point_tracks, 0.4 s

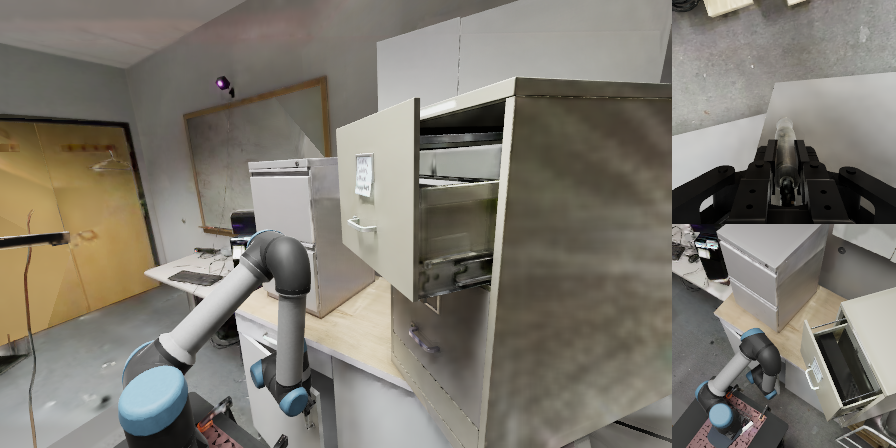R -113 683 1001, 9 96 26, -64 -14 75, 12. Camera 669, -6 -97 -23
0: (301.3, 382.6, 0.970)
1: (307.8, 411.8, 0.989)
2: (302.9, 406.1, 1.013)

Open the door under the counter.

0: (301.1, 382.7, 0.969)
1: (309.3, 413.9, 0.980)
2: (301.2, 404.3, 1.021)
